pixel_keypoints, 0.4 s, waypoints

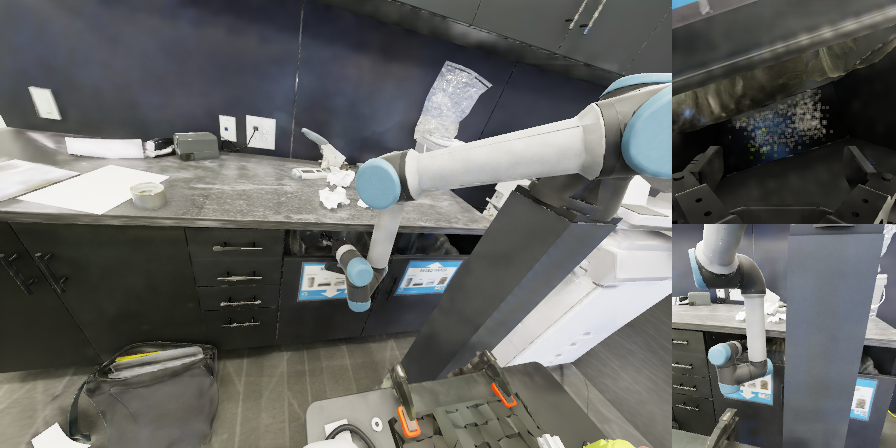R -12 56 955, -30 -33 90, -86 -30 -40, 85. Camera 431, 18 -83 -53

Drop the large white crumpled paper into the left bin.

R509556427506537439480534415
